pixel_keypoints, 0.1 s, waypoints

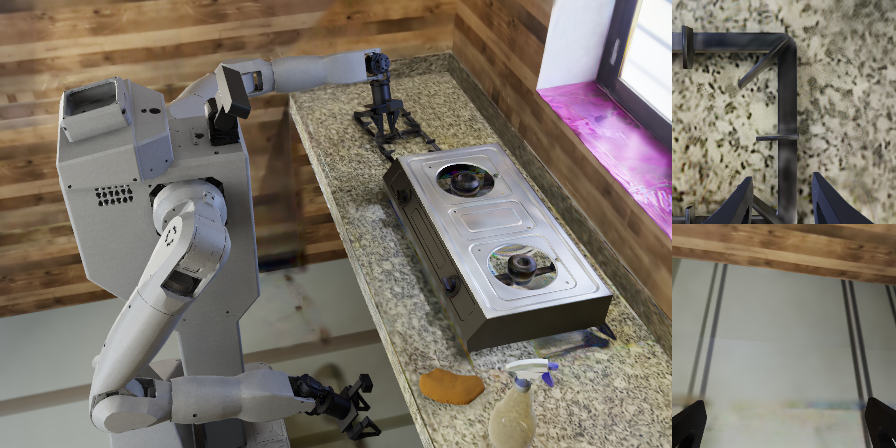R 88 493 1913, 77 42 47, 25 48 -84, 89. L 157 -286 2351, 16 95 28, -92 24 -30, 33. Base. Camera 1361, 0 -77 -64

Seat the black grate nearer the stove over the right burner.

R498771500529769500541815500 L545303499542364499559358500 B499501500
